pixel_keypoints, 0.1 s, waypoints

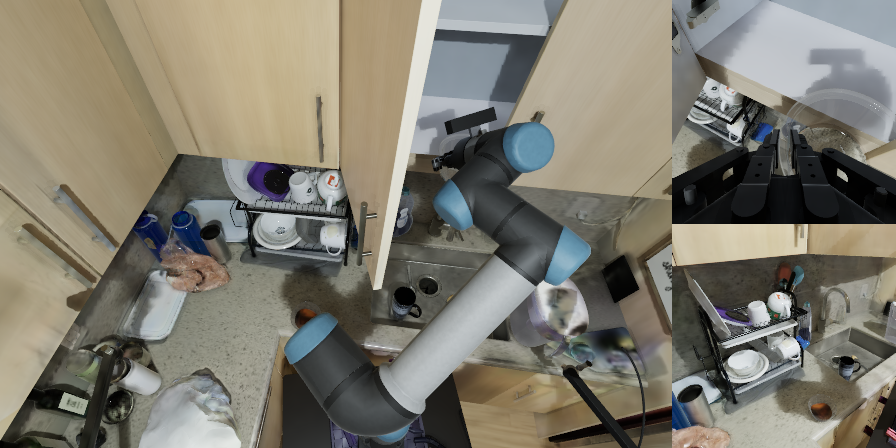R 254 -150 815, -14 -11 98, 95 -31 10, 11. Camera 1300, 0 -60 -80

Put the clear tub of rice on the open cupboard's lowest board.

R622342596596353583603350581
